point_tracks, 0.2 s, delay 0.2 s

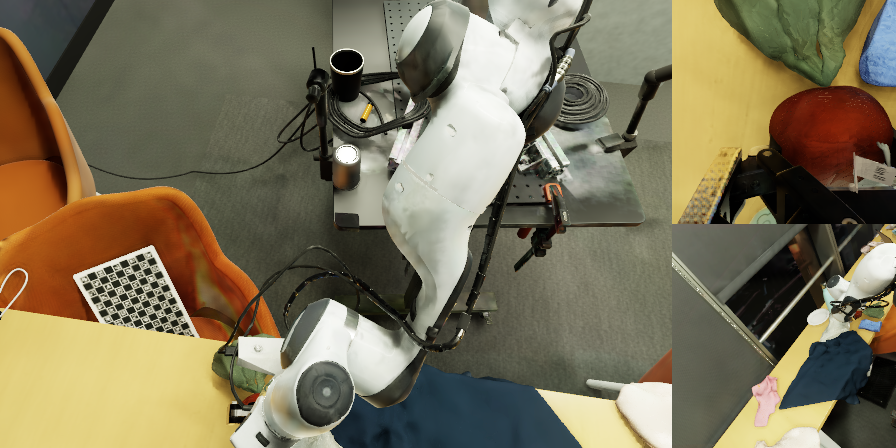R -134 344 770, -36 44 82, 93 12 34, 72. Camera 899, -1 -46 -89
0: (278.0, 410.5, 0.672)
1: (235.4, 417.2, 0.755)
2: (286.4, 415.5, 0.786)

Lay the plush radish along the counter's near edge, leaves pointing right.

0: (275.1, 409.7, 0.666)
1: (243.5, 416.7, 0.755)
2: (272.8, 415.5, 0.773)
